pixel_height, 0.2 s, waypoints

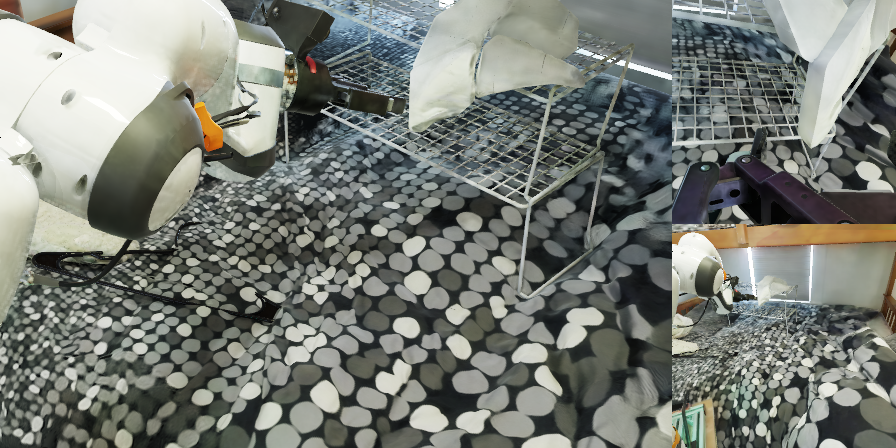R 72 547 1073, 84 36 41, 50 -20 -85, 88. Camera 898, 0 58 81, 100 0 0

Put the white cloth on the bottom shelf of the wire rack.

R423106326501506499500
